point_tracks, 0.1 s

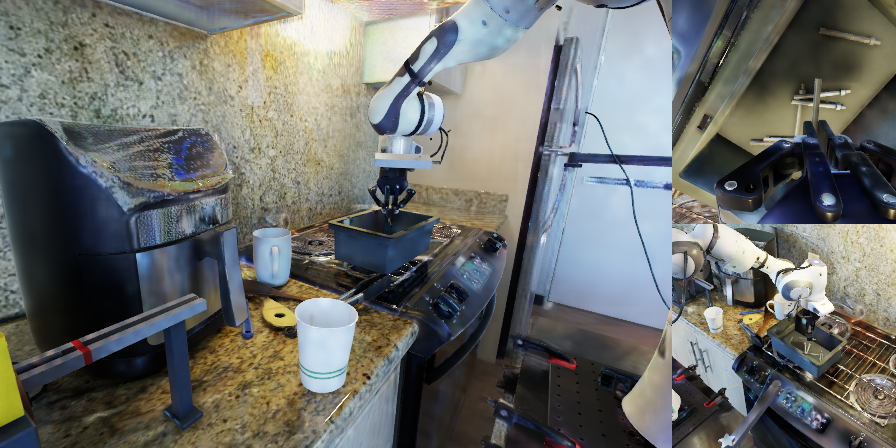R 150 -17 909, -4 97 25, -100 -5 4, 5. Camera 319, 3 -97 -25
0: (393.0, 174.8, 0.879)
1: (394.1, 218.1, 0.909)
2: (384.9, 217.7, 0.910)

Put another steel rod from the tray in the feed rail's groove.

0: (385.9, 154.6, 0.779)
1: (386.5, 203.9, 0.811)
2: (378.8, 203.9, 0.807)
